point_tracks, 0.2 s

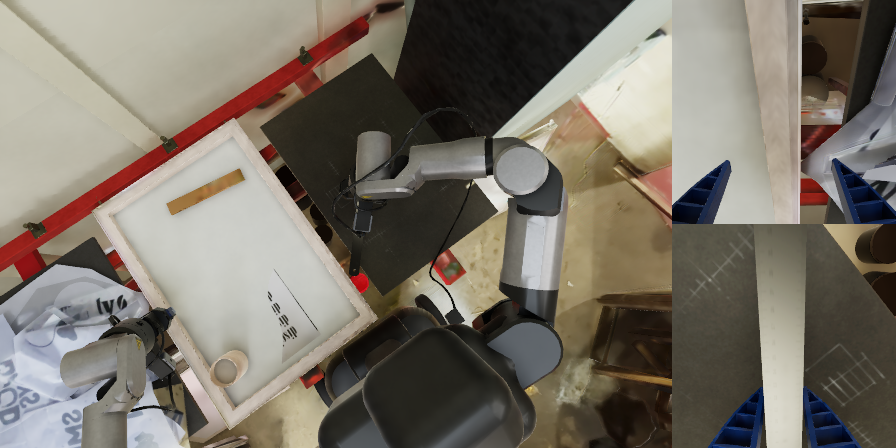R 71 -67 1047, -1 18 98, -99 -12 1, 26. L -444 239 981, -12 -1 99, -82 57 -9, 70. Camera 1088, 0 -16 -99
0: (366.7, 186.4, 0.929)
1: (371.3, 199.8, 1.047)
2: (354.1, 197.7, 1.048)
10: (139.4, 333.7, 0.862)
11: (142.0, 330.7, 0.977)
12: (173.1, 309.2, 0.985)

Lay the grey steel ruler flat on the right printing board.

0: (380.2, 180.7, 0.940)
1: (378.6, 194.3, 1.058)
2: (371.1, 193.5, 1.058)
10: (139.3, 333.6, 0.862)
11: (142.0, 330.7, 0.977)
12: (173.1, 309.2, 0.985)
